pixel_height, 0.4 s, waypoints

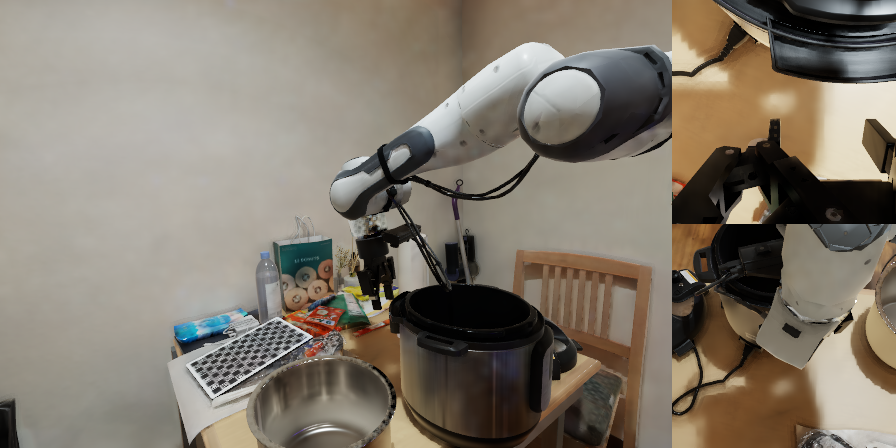R 97 313 760, 14 99 -8, -56 1 -83, 63. Camera 515, -1 15 99, 100 6 0

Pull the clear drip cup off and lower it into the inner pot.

R386321154493504492499
